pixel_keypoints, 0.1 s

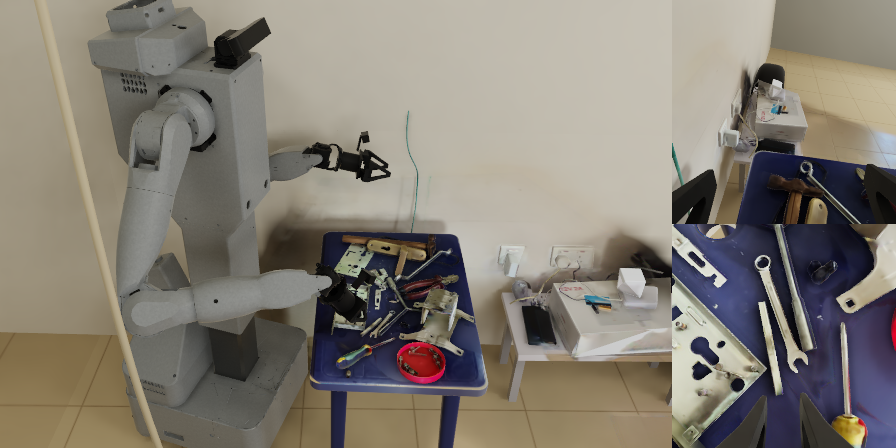R 68 253 1802, 47 52 71, 60 40 -69, 20. L 156 -170 2075, 98 20 8, 0 40 -92, 89. Camera 1302, 0 -83 -56

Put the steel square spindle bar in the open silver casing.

R510612500520635503532647502 L512407500551427502548412498
